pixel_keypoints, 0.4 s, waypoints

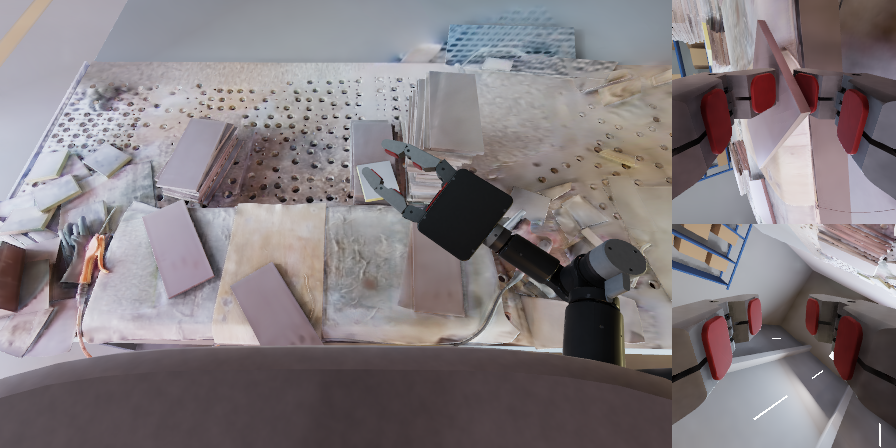R 87 -136 674, -75 -58 31, -58 81 10, 54. L -94 318 726, 30 -50 81, -16 81 56, 12. Base. Camera 805, -1 -47 -88

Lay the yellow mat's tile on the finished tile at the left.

R588450500550384501532423499 L432774429458692426459683427 B500500500
